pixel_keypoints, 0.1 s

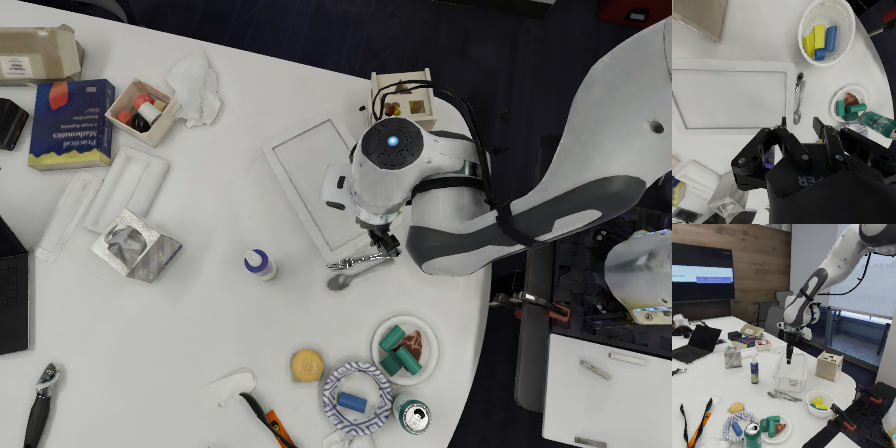R 63 12 792, 0 30 95, 51 82 -25, 50. Camera 992, 0 -26 -96

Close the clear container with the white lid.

R540474484526481486543524490
